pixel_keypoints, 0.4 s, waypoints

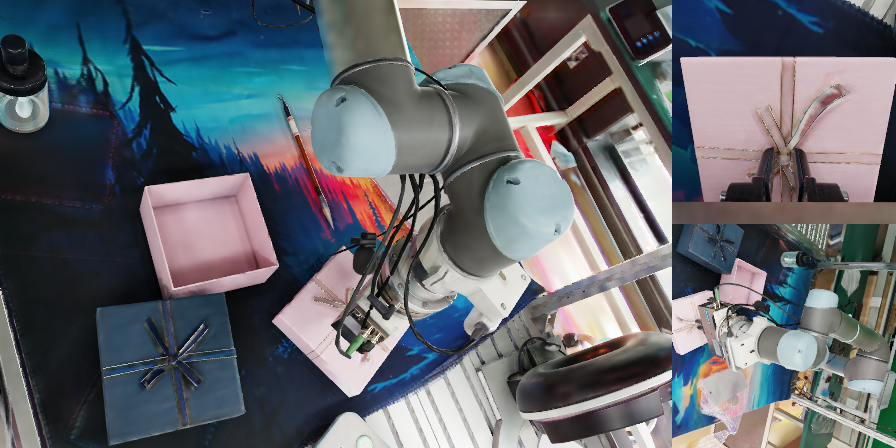R 28 120 778, -39 39 83, -58 60 -56, 14. Camera 761, 39 -39 -83

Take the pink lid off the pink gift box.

R553597525518627517509642527
